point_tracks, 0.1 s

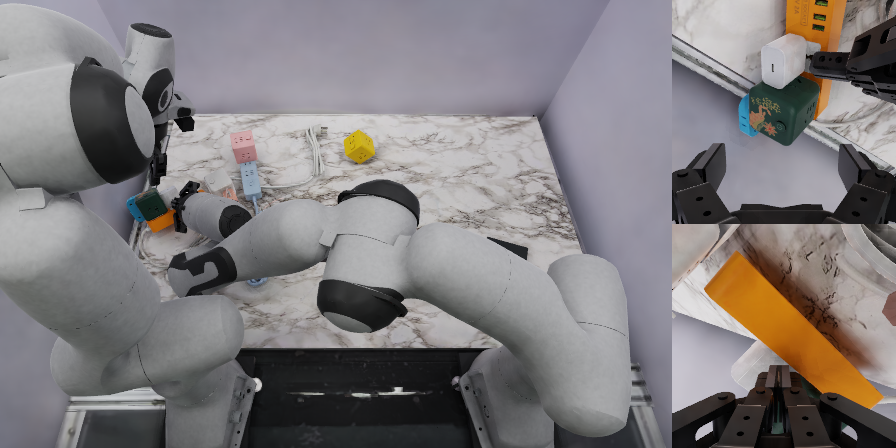R -390 -50 1049, -62 -16 77, -26 96 -2, 1. L -433 -124 978, -32 68 66, 59 69 -42, 74. Camera 949, 0 -51 -86
0: (195.7, 210.1, 0.957)
1: (178.8, 199.5, 1.049)
2: (176.5, 207.9, 1.049)
10: (148.8, 126.7, 0.898)
11: (155.9, 183.3, 0.958)
12: (139.4, 157.2, 0.997)

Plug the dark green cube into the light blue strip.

0: (199.0, 215.6, 0.959)
1: (181.9, 205.1, 1.052)
2: (179.7, 212.9, 1.051)
10: (148.8, 126.7, 0.898)
11: (155.9, 183.4, 0.958)
12: (139.3, 157.2, 0.997)
